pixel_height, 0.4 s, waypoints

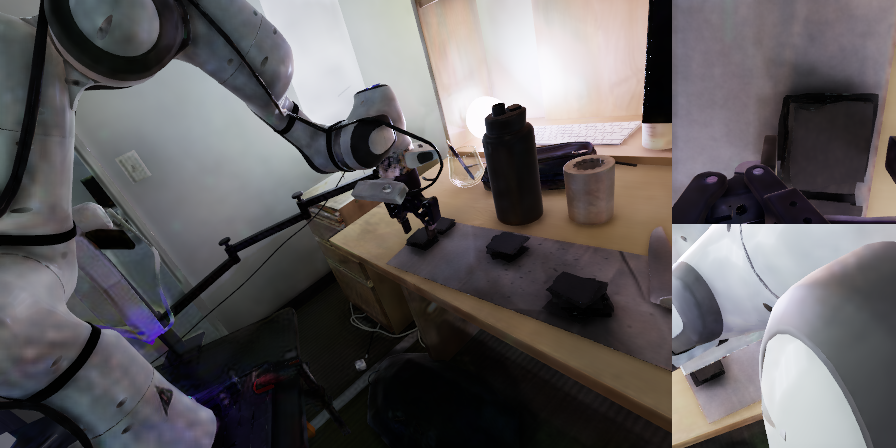R 40 423 687, 0 100 0, -64 0 77, 67. Camera 457, -18 42 89, 92 38 0

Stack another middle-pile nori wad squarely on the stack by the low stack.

R418229044500503500521
